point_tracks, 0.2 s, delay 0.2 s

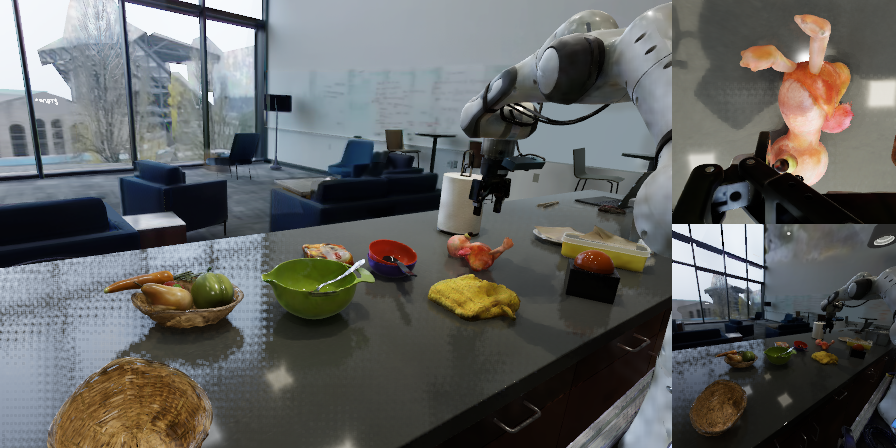R 439 -28 1183, -6 96 27, -84 10 -53, 87. Camera 439, 5 -96 -28
0: (493.5, 173.4, 1.150)
1: (498.3, 212.7, 1.211)
2: (474.5, 215.9, 1.154)

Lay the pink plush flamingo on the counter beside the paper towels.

0: (493.6, 171.4, 1.145)
1: (499.3, 211.0, 1.205)
2: (475.3, 214.5, 1.149)
